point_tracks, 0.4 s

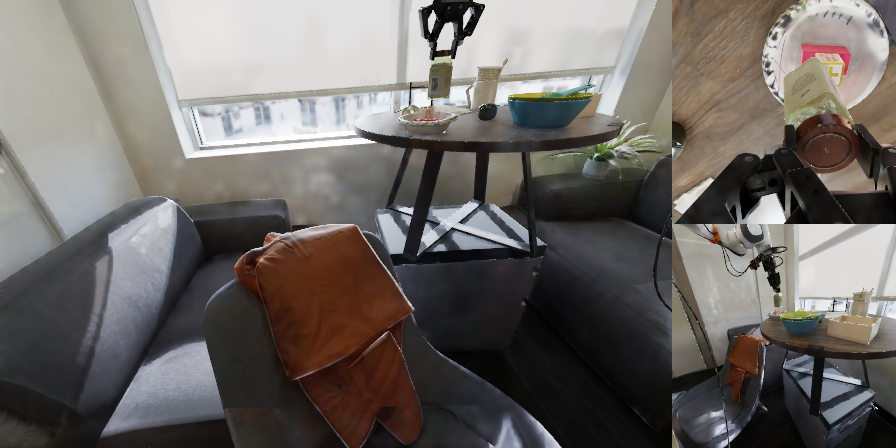R 256 -407 648, 5 73 69, -100 8 -1, 46. Camera 144, -6 -88 -47
0: (455.4, -12.1, 0.566)
1: (456.4, 53.3, 0.648)
2: (429.2, 55.2, 0.648)

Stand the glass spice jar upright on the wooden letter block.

0: (444.4, -12.0, 0.569)
1: (438.5, 53.7, 0.651)
2: (428.0, 54.4, 0.650)
